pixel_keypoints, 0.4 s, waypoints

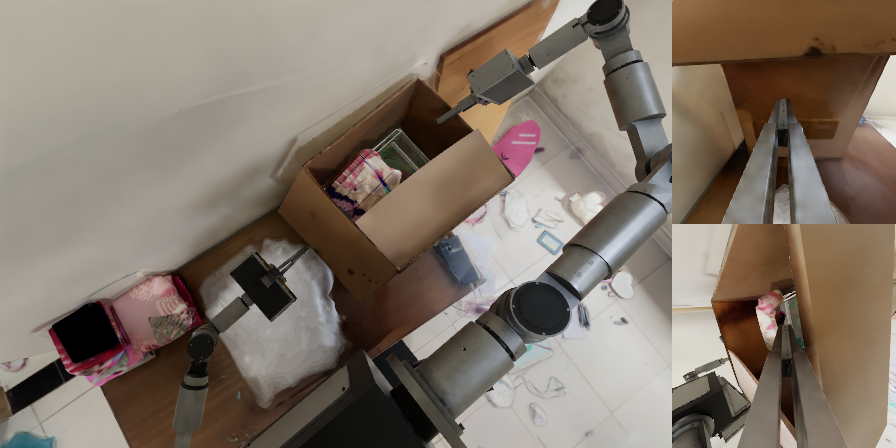R 240 -235 763, -67 37 64, 64 -15 76, 0. L -82 67 871, 74 -65 19, 67 73 -12, 0. Camera 1114, 0 -17 -98

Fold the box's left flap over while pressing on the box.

R658293500605343503609344503 L439575466480532466474523467
